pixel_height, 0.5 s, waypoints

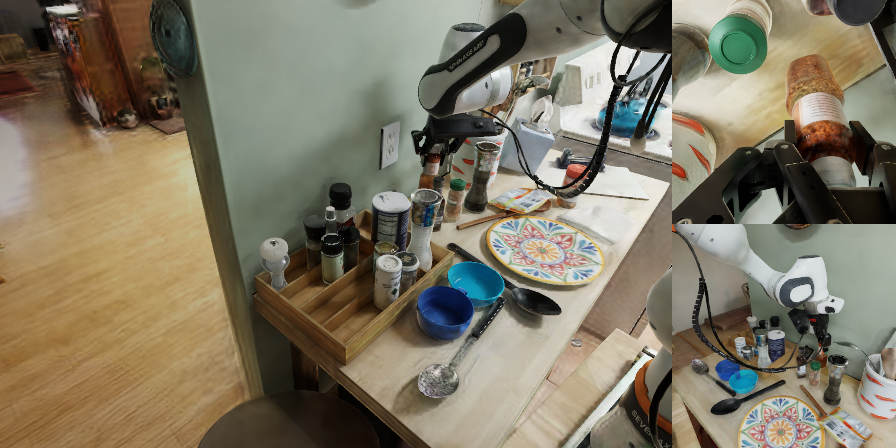R 247 481 959, -4 97 23, -99 -2 -11, 43. Camera 634, -1 58 82, 100 1 0

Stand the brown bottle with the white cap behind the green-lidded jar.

R431180097503501498461
